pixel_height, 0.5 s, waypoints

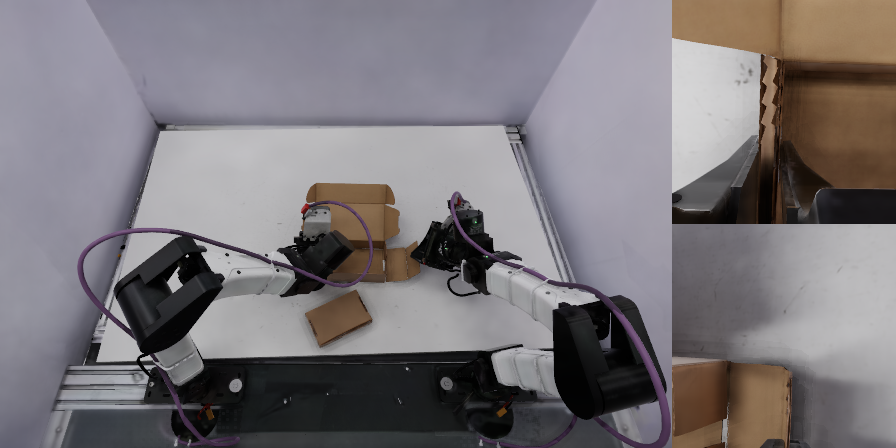R 196 806 400, -36 70 62, 88 47 -1, 1. L -56 825 402, -4 65 76, 100 3 2, 7. Camera 862, 0 86 51, 100 0 0

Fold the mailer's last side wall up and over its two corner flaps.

R406246089502499460499 L316255038500501497493
